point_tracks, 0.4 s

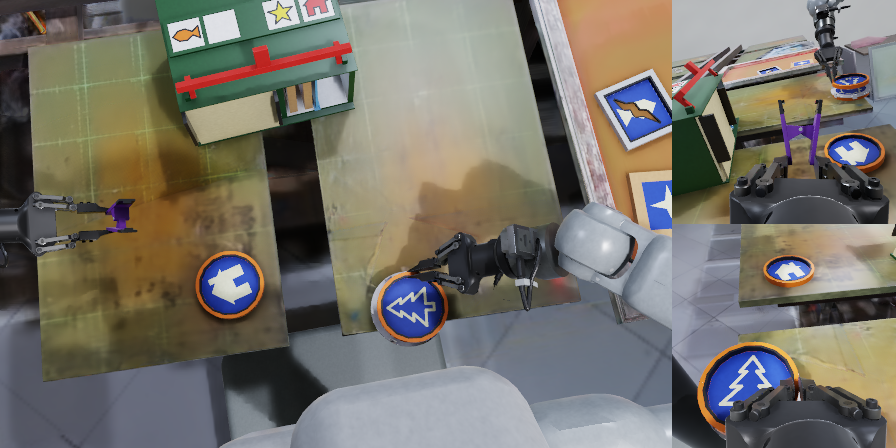R 122 80 1117, -71 20 68, -4 -97 25, 9. L -338 -4 1056, 91 -5 40, 9 99 -7, 30. Camera 1153, 0 -24 -97
0: (475.8, 261.7, 1.036)
1: (412.9, 283.0, 1.113)
2: (411.8, 265.3, 1.121)
10: (24.8, 225.0, 1.008)
11: (112.9, 237.4, 1.054)
12: (110.8, 204.6, 1.058)

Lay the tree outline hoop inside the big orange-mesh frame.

0: (480.8, 259.2, 1.018)
1: (416.4, 278.0, 1.097)
2: (415.6, 265.4, 1.102)
10: (24.9, 225.0, 1.008)
11: (112.4, 227.6, 1.055)
12: (111.6, 214.4, 1.057)
